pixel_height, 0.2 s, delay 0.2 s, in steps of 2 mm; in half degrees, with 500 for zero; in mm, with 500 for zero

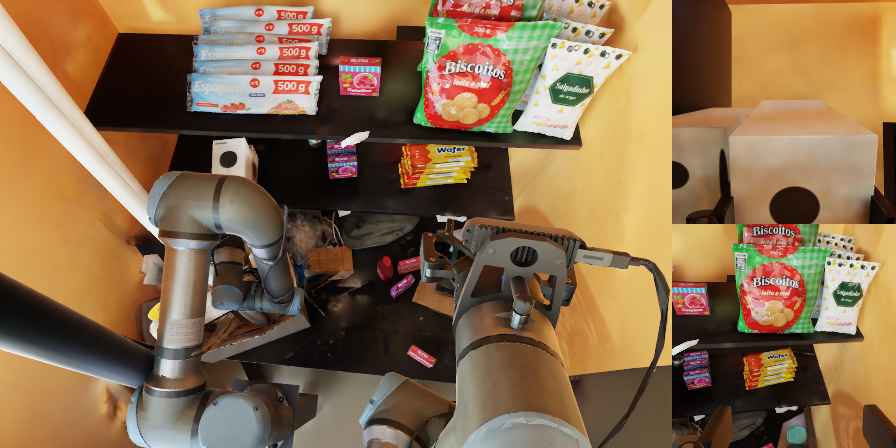R 162 438 177, 24 58 78, 97 -11 -22, 88. L -346 954 512, -9 0 100, 0 -100 0, 78. Camera 1462, -5 92 40, 100 5 0

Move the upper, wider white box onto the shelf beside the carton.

L231192260500500500499
